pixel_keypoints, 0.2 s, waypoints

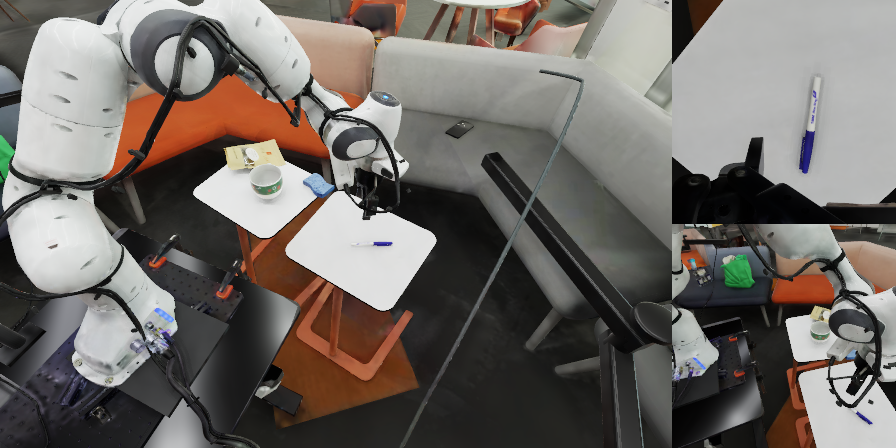R 77 -47 1005, -9 65 75, -14 -76 64, 87. Camera 939, 0 -64 -76

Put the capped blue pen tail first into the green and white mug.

R554449563546511559541471556
